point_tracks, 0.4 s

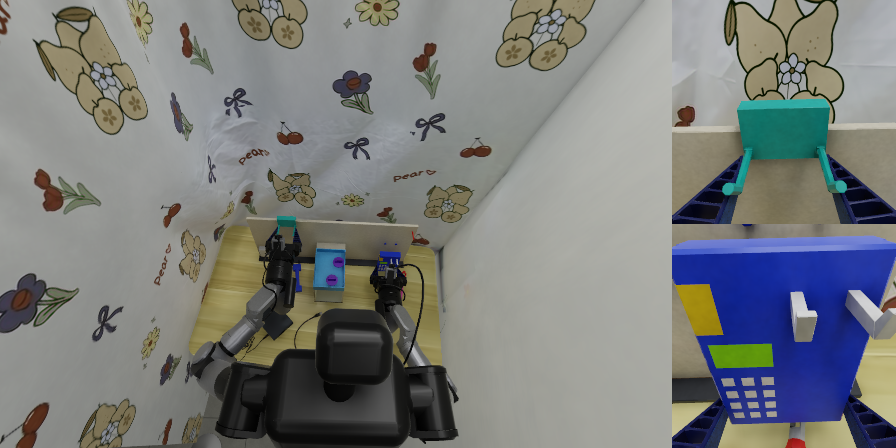R 218 188 1463, 4 -62 78, 100 5 -1, 84. L -186 21 1288, 5 -83 55, 100 5 -1, 66. Camera 1413, 2 -52 -85
0: (389.1, 289.5, 1.369)
1: (374.6, 267.3, 1.464)
2: (398.9, 268.5, 1.463)
10: (282.2, 257.8, 1.221)
11: (298.0, 230.2, 1.287)
12: (275.2, 228.9, 1.288)

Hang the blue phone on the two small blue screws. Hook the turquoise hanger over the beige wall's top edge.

0: (389.1, 289.5, 1.369)
1: (379.5, 267.6, 1.464)
2: (394.1, 268.3, 1.463)
10: (282.3, 255.7, 1.224)
11: (292.5, 227.9, 1.290)
12: (280.7, 227.3, 1.290)
